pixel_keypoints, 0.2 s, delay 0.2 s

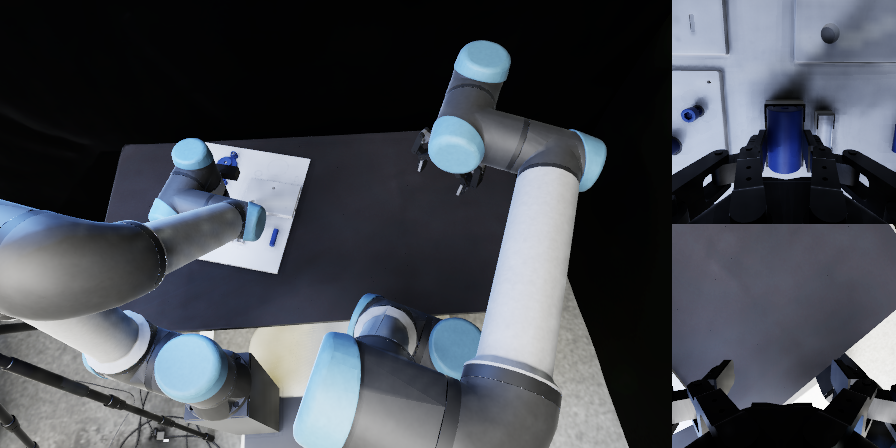R 216 -93 852, 0 50 87, 77 56 -32, 85. L -293 -3 1101, 2 50 87, 98 16 -11, 31. Camera 1007, 0 -50 -87

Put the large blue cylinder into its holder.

R618374500582412501627454499 L380464506395502507388499504
